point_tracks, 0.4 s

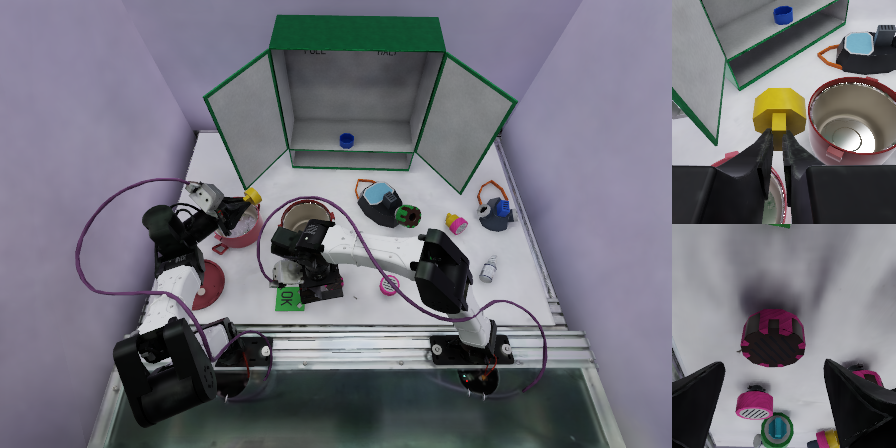R -9 149 821, 0 49 87, -18 -86 48, 81. L -229 -53 768, 67 -63 40, 74 64 -23, 9. Camera 850, 0 -49 -87
0: (332.3, 262.9, 0.716)
1: (336.0, 298.4, 0.796)
2: (329.5, 262.7, 0.845)
10: (203.5, 233.5, 0.720)
11: (247.9, 206.2, 0.764)
12: (240.0, 198.9, 0.771)

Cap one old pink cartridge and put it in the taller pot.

0: (334.5, 266.2, 0.739)
1: (338.0, 300.7, 0.818)
2: (332.2, 265.7, 0.868)
10: (203.5, 233.6, 0.720)
11: (246.6, 205.1, 0.765)
12: (241.3, 200.2, 0.770)
